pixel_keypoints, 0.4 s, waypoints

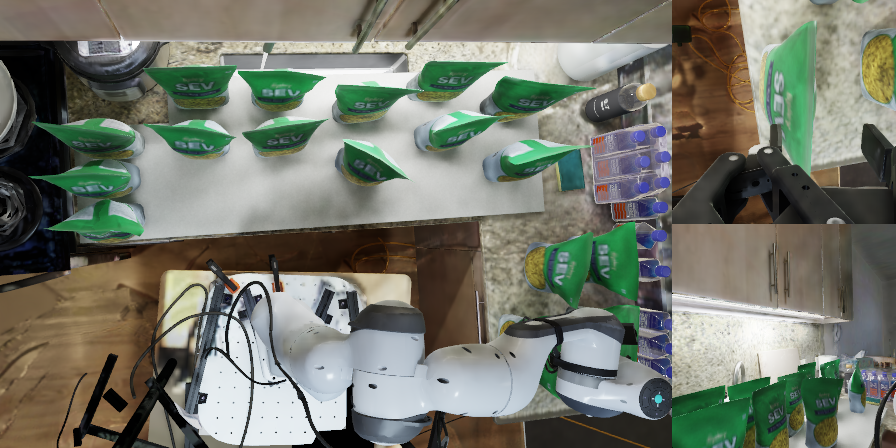R 532 299 1295, -2 2 100, 100 4 2, 61. Camera 1520, 17 -2 -99

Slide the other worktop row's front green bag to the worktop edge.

R783600493735589492772598494
